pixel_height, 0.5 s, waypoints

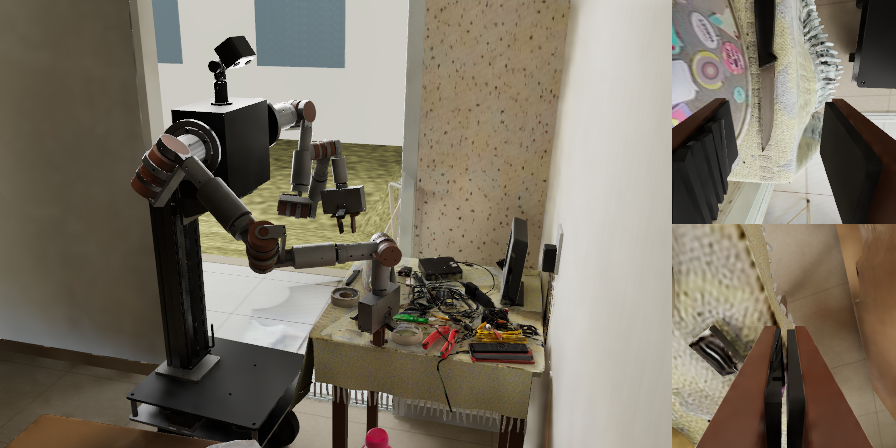R 116 857 1427, 0 100 0, -57 0 -82, 1. L 39 729 1945, 14 98 -15, -93 18 33, 36. Camera 876, 0 34 94, 100 0 0

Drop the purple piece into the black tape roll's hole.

R372338019500500501499 L347229147500500500499
